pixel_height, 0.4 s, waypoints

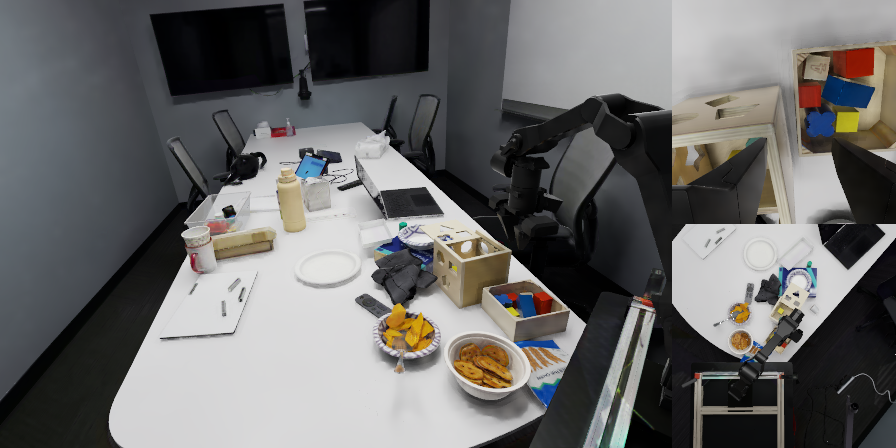R 395 423 747, 0 100 2, 10 2 -99, 38. Camera 602, -4 41 91, 100 10 0

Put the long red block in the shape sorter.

R554252181498497501499
